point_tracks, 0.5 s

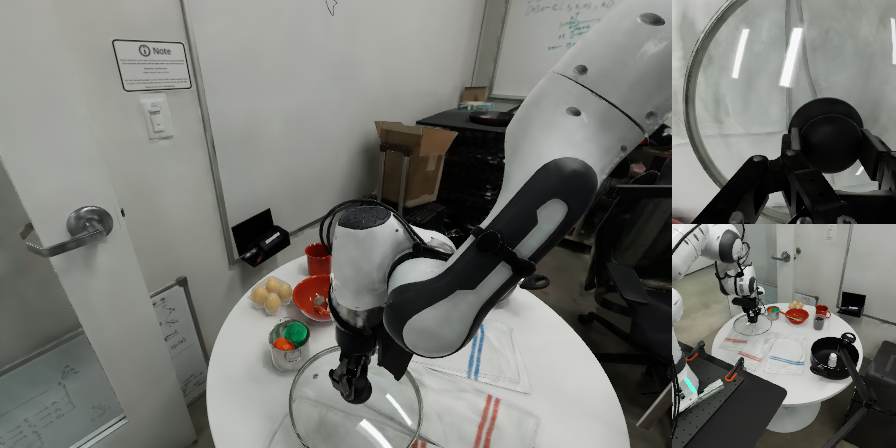R 33 287 590, -1 88 47, -55 39 -74, 46. Camera 624, 0 -89 -46
0: (356.8, 334.9, 0.534)
1: (363.2, 369.6, 0.615)
2: (344.4, 396.8, 0.566)

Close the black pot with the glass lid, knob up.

0: (384.3, 270.9, 0.539)
1: (383.1, 320.6, 0.604)
2: (376.4, 329.3, 0.584)
